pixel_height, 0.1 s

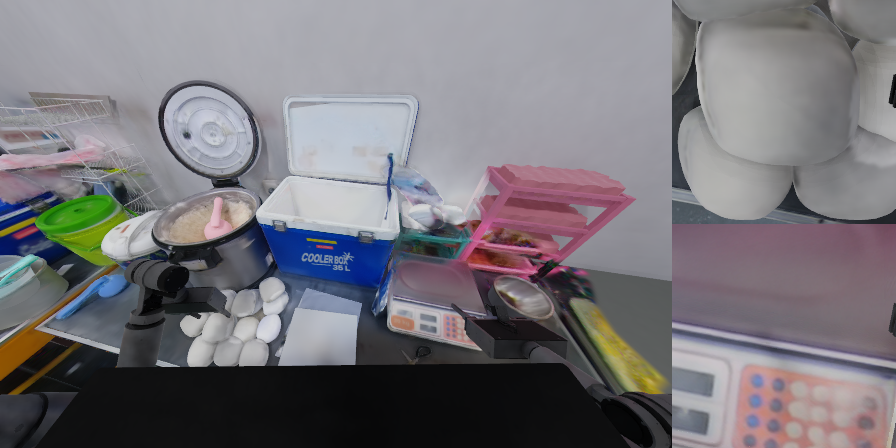R 405 553 271, 2 59 81, 100 0 -2, 92. L -410 635 285, 0 99 14, 100 -1 4, 92. Base. Camera 746, 0 64 77, 100 0 0

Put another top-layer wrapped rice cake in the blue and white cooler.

R472307194500500500500 L215320091500500500501 B500500500
